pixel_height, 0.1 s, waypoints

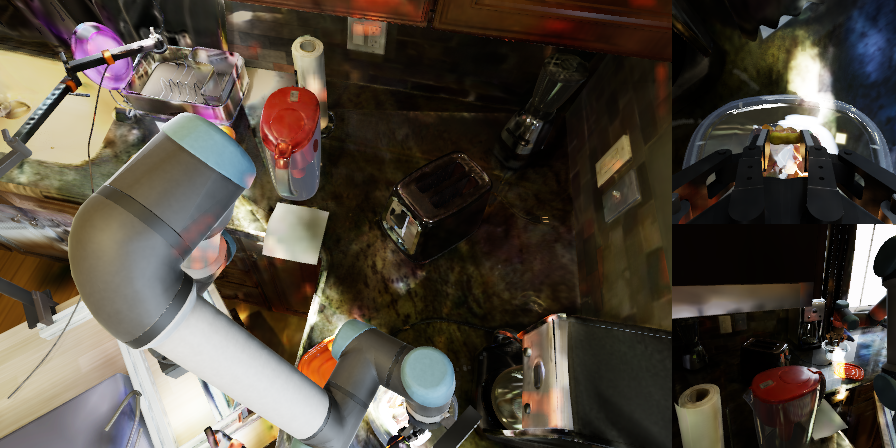R 180 883 31, 16 97 -18, -76 0 -65, 27. Camera 962, 0 88 48, 100 0 0

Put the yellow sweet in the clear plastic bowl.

R426424061500500500473
